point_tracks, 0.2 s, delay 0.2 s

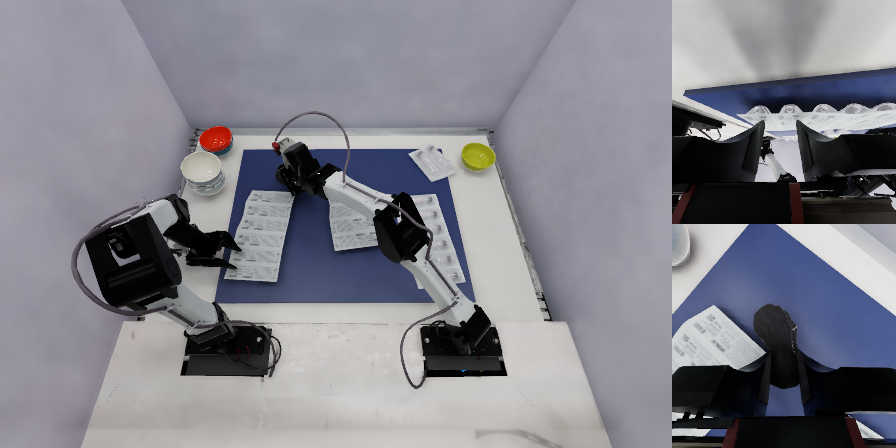R -135 -135 985, -46 -22 86, 78 -56 27, 36. L -296 99 867, 34 50 80, 13 -87 48, 50. Camera 851, 0 -48 -88
0: (308.7, 187.2, 0.881)
1: (287.6, 187.3, 0.977)
2: (301.6, 178.3, 0.992)
10: (204.1, 239.4, 0.771)
11: (236.4, 247.5, 0.884)
12: (229.3, 269.9, 0.850)

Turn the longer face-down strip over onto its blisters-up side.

0: (335.6, 208.8, 0.779)
1: (310.1, 205.0, 0.875)
2: (322.6, 197.2, 0.888)
10: (232.0, 221.3, 0.735)
11: (252.3, 236.0, 0.851)
12: (238.0, 252.7, 0.824)
